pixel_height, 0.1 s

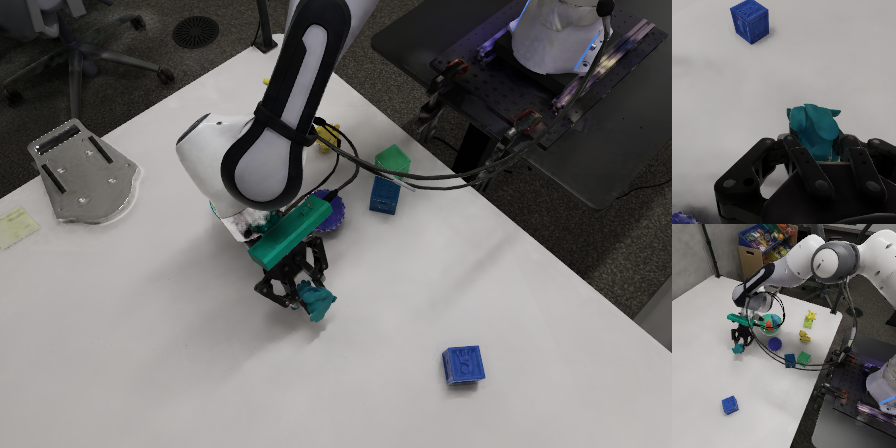R -43 747 224, 47 72 -50, -68 -6 -73, 40. Camera 826, -1 90 44, 100 1 0

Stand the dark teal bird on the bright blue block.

R319296086500500499460
